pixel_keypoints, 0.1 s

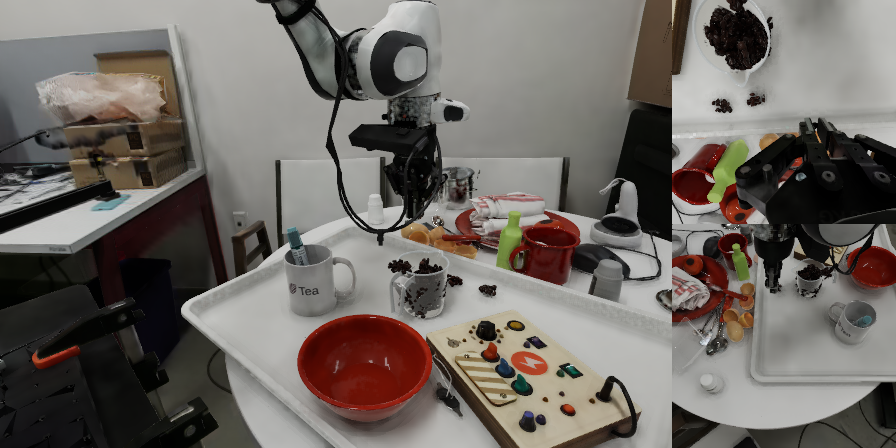R 146 -22 729, 8 91 42, -66 -26 70, 9. Camera 396, -7 -92 -39

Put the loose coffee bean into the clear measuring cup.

R573383479577483479567479471
